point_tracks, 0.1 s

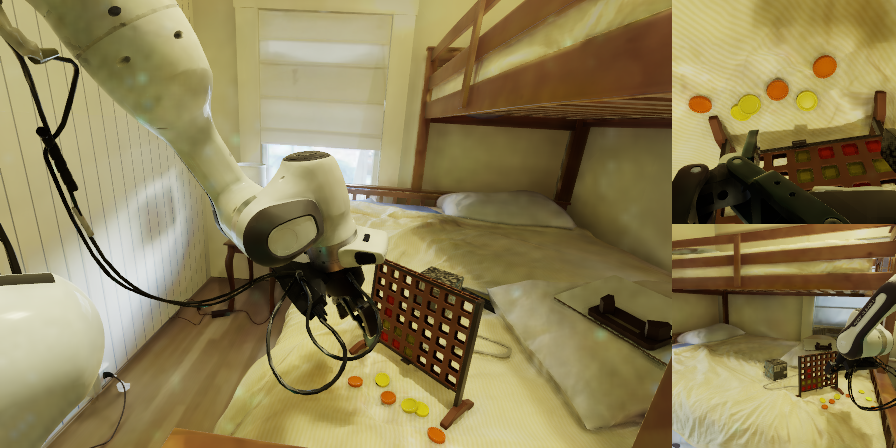R 42 200 613, 25 86 45, -51 -28 82, 88. Camera 641, 5 -95 -30
0: (343.1, 279.9, 0.559)
1: (375.3, 346.3, 0.569)
2: (343.2, 315.1, 0.657)

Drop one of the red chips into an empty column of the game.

0: (344.1, 281.9, 0.562)
1: (376.2, 346.9, 0.573)
2: (345.9, 317.4, 0.657)
